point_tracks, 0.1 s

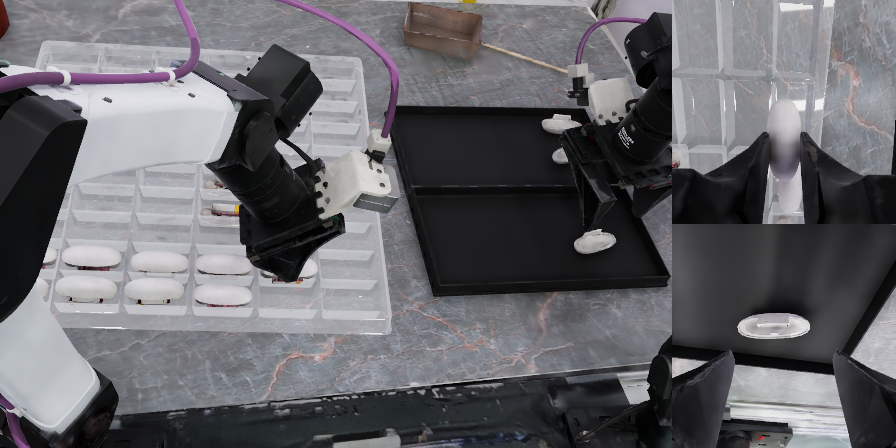R 344 -17 921, -17 50 85, 93 -21 31, 76. L -46 40 784, 42 53 73, 11 77 -63, 22. Camera 713, 16 -62 -77
0: (664.7, 154.2, 0.819)
1: (580.4, 218.4, 0.906)
2: (642.7, 202.8, 0.935)
10: (233.1, 197.9, 0.696)
11: (293.9, 277.5, 0.771)
12: (290.9, 245.5, 0.797)

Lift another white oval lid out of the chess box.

10: (235.7, 201.9, 0.696)
11: (295.9, 274.5, 0.775)
12: (295.2, 259.3, 0.788)
